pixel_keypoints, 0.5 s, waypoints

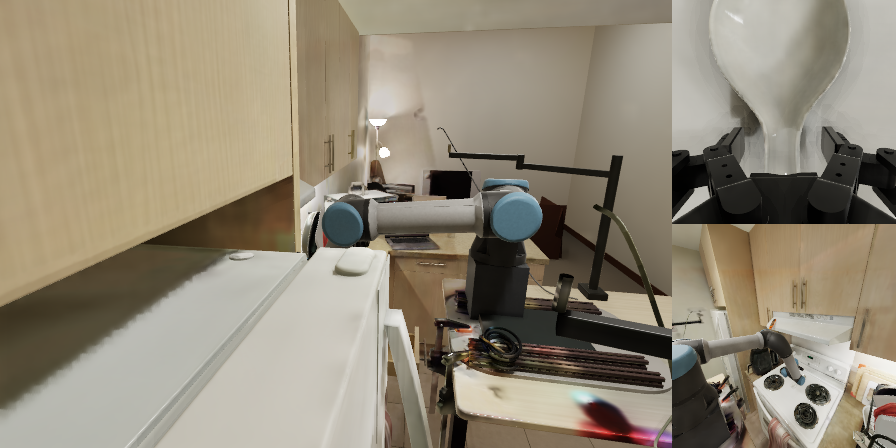R -261 537 1291, -17 94 29, 15 -26 95, 61. Camera 883, 0 -97 -26

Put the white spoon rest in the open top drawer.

R426695501421744523423738479
